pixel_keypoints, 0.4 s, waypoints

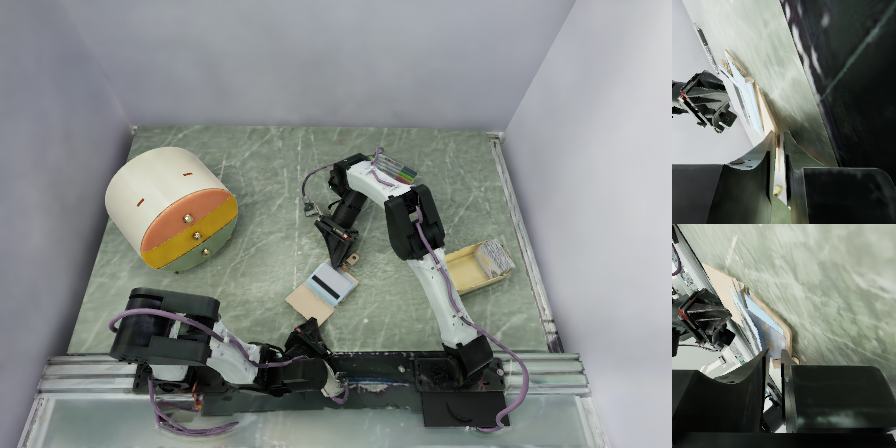R -2 93 1027, -47 86 20, 41 1 91, 10. L -52 236 950, 50 -27 82, -39 78 49, 7. Camera 948, 4 -52 -85

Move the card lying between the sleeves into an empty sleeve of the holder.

R527490504501550505506548511 L447692501476655498479647502
